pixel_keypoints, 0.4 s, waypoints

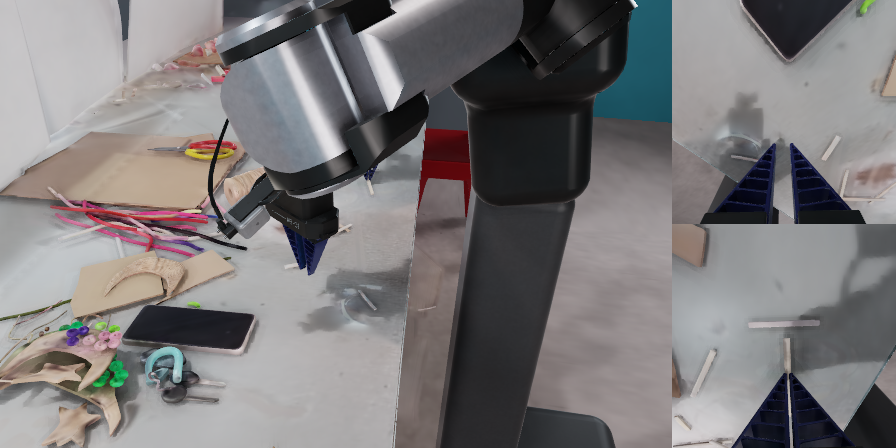R 65 -99 1178, 0 87 50, 100 -4 6, 5. L -43 60 821, -1 87 50, -65 -38 65, 17. Camera 520, 0 -87 -50

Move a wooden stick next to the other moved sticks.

R533333494527418495536418494 L469450500462554502480573498
